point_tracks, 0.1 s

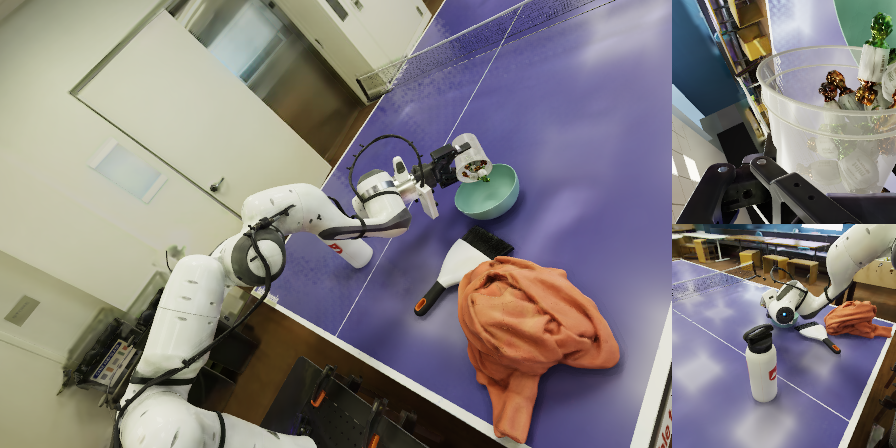R 369 -189 997, 89 -43 -17, 39 48 79, 77. Camera 718, -68 -58 -45
0: (429.6, 175.2, 1.018)
1: (468.5, 143.8, 0.959)
2: (471.8, 165.9, 1.035)

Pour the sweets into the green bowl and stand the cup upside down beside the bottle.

0: (429.8, 177.7, 1.003)
1: (470.2, 151.2, 0.960)
2: (470.6, 162.0, 1.009)
